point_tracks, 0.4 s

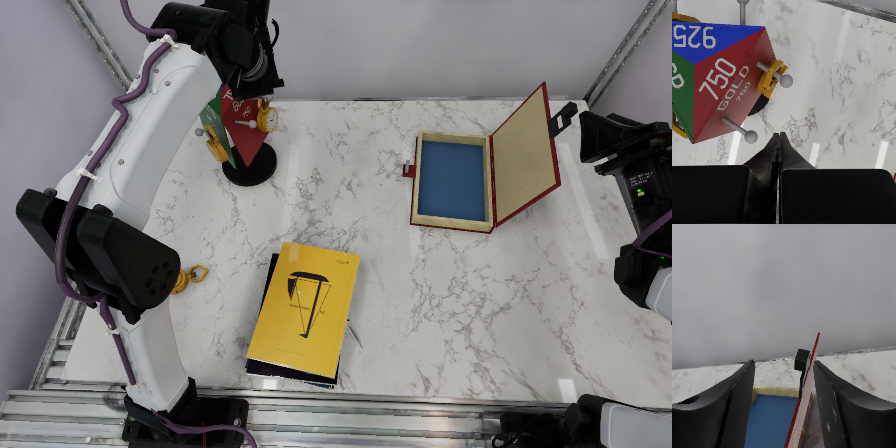R 392 -157 547, -9 -97 24, 96 -2 29, 47. L -129 -230 640, -8 -28 95, 98 -21 2, 0. Camera 704, -5 -48 -87
0: (627.0, 194.7, 0.518)
1: (586.8, 115.4, 0.537)
2: (620.9, 118.2, 0.557)
10: (251.0, 84.6, 0.526)
11: (266.1, 88.4, 0.641)
12: (254.7, 90.7, 0.640)

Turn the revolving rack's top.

0: (627.1, 194.7, 0.518)
1: (587.1, 115.4, 0.537)
2: (620.6, 118.2, 0.556)
10: (252.4, 90.4, 0.549)
11: (262.5, 94.2, 0.664)
12: (251.4, 96.7, 0.663)
